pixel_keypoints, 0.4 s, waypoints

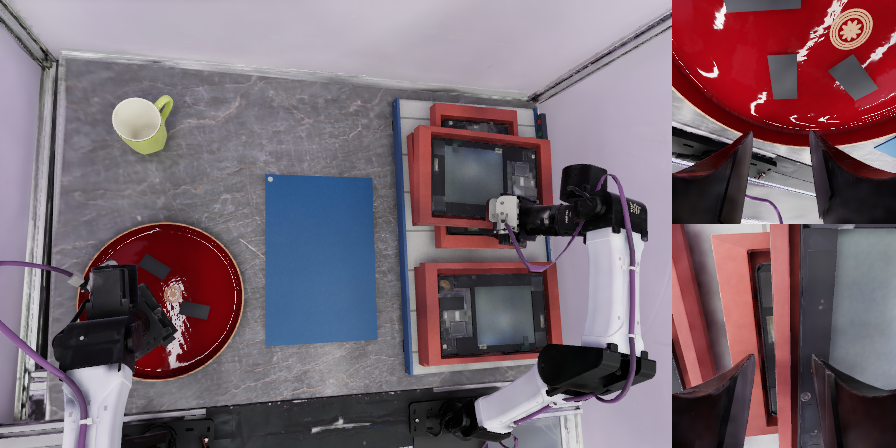R 327 -1 872, -68 1 73, 5 -100 7, 44. L -327 200 741, -26 11 96, 79 -54 28, 44. Camera 900, 23 -13 -96

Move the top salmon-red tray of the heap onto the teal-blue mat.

R709497522650525519651477521 L305686499334651499301684500
